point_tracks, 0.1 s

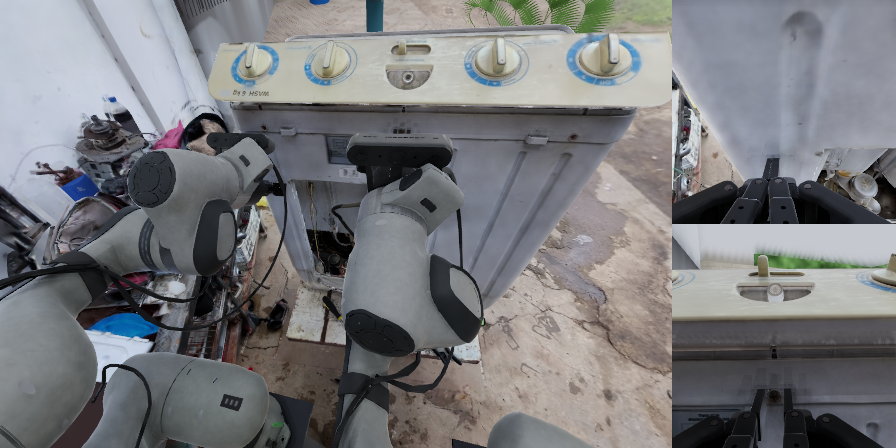R 113 -148 501, 22 -75 63, 97 10 -21, 18. L -149 -85 687, 22 -10 97, 97 10 -21, 0. Camera 1003, -9 -66 -75
0: (395.1, 184.1, 0.426)
1: (390.3, 137.9, 0.505)
2: (412.6, 138.8, 0.497)
10: (246.7, 187.1, 0.571)
11: (277.1, 188.7, 0.685)
12: (269.3, 188.0, 0.689)

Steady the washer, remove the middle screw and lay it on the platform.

0: (395.5, 181.5, 0.431)
1: (390.4, 136.2, 0.511)
2: (412.6, 136.9, 0.503)
10: (246.6, 187.2, 0.571)
11: (277.1, 188.7, 0.685)
12: (269.2, 188.0, 0.689)
